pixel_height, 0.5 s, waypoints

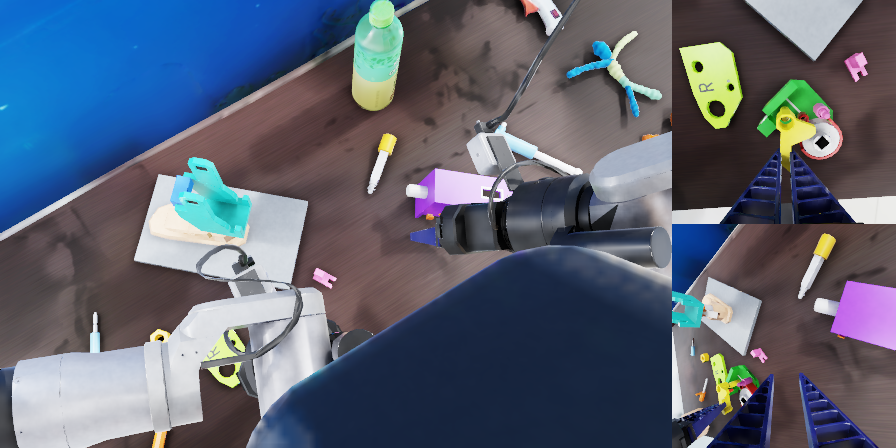R 111 774 222, -61 76 22, 79 56 24, 28. L -53 818 75, -8 99 15, 88 0 48, 11. Camera 878, 0 96 29, 100 0 0

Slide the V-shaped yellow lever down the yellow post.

R388231086445529472501 L294357060500500500489
